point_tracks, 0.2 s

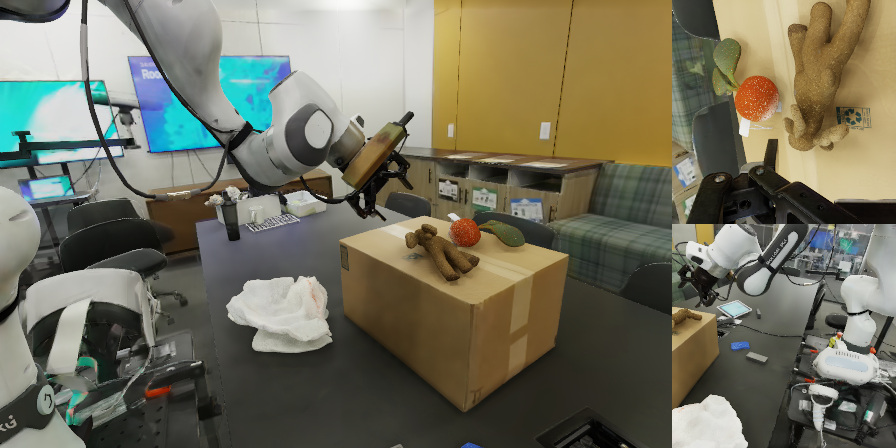R 136 -44 730, 66 58 48, -65 76 -2, 84. Camera 607, -7 -95 -30
0: (363.9, 168.3, 0.673)
1: (412.6, 186.6, 0.732)
2: (382.0, 222.1, 0.729)

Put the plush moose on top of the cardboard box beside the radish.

0: (364.9, 166.2, 0.674)
1: (413.9, 184.6, 0.731)
2: (383.0, 220.2, 0.729)
